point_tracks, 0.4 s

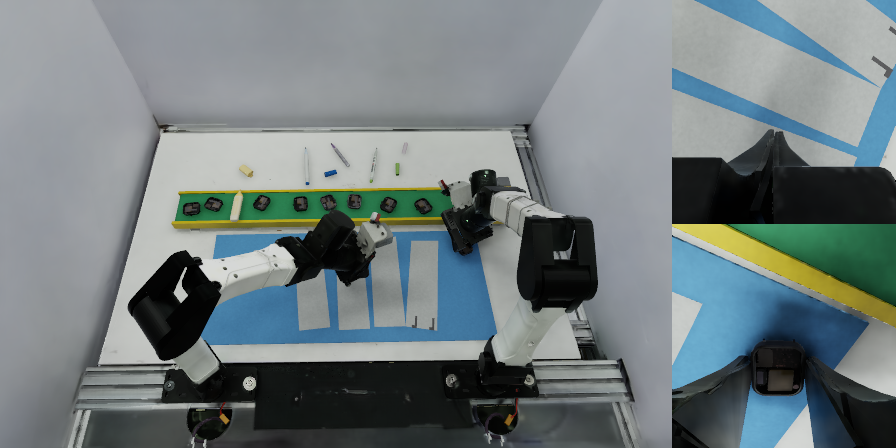R 332 50 1068, -11 27 96, 92 -34 20, 36. L 70 111 951, 73 15 67, 40 70 -59, 0. Camera 962, -1 -52 -86
0: (483.5, 231.5, 0.953)
1: (453.5, 246.9, 1.062)
2: (471.8, 239.4, 1.073)
10: (327.7, 267.4, 0.871)
11: (367.7, 275.0, 0.945)
12: (363.9, 268.4, 0.957)

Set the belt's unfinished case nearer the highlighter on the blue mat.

0: (483.7, 234.4, 0.951)
1: (449.8, 248.7, 1.060)
2: (474.5, 239.1, 1.074)
10: (327.7, 267.4, 0.871)
11: (367.7, 275.1, 0.945)
12: (363.9, 268.4, 0.957)
